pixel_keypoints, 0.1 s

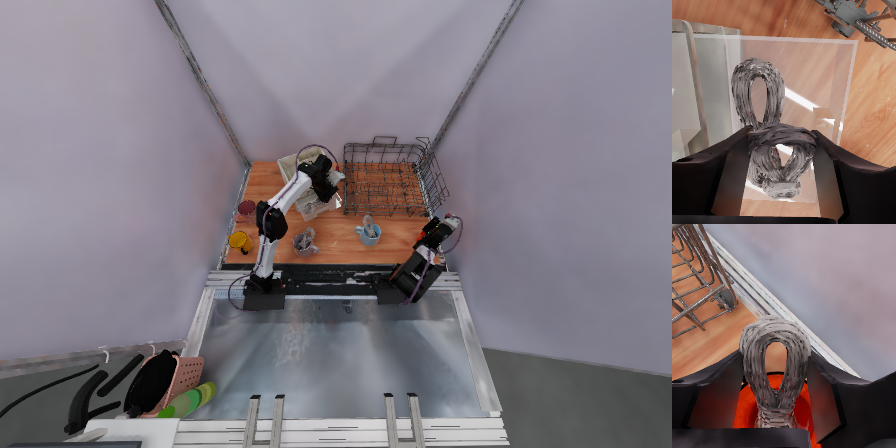R 505 20 940, 62 -49 62, 75 60 -28, 49. L -55 -138 968, 36 21 91, 49 79 -38, 48. Camera 936, 2 -47 -88

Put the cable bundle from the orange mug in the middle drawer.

R595522488599501482604505494 L481450512493463521490458503
